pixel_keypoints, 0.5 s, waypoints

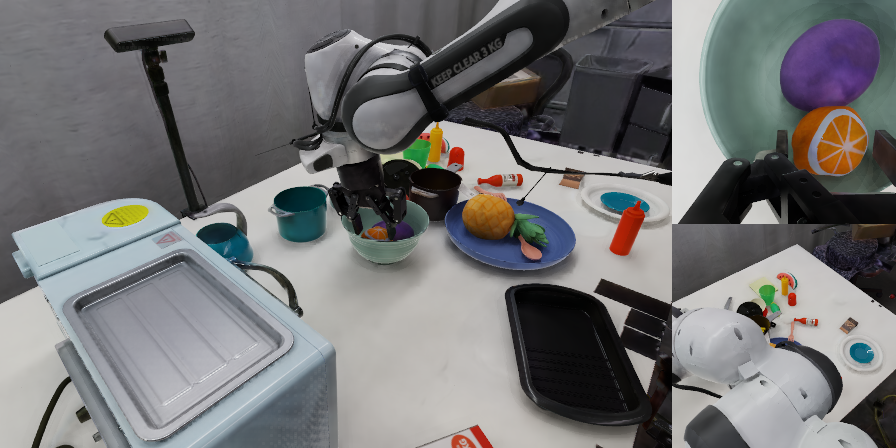R 74 13 780, 25 77 59, 84 12 -52, 65. Camera 512, -3 -84 -54

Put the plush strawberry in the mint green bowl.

R526407475522489475560497474
